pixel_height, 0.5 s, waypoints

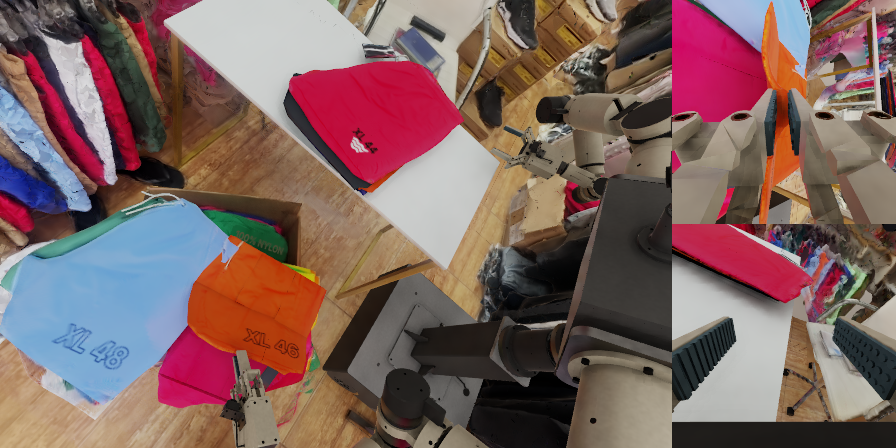R 784 629 600, -78 34 53, 43 -34 84, 76. L 110 779 -16, -18 55 82, 22 -79 58, 9. Camera 914, 36 87 35, 92 -38 0

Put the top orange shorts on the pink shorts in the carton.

L246353161496501502491
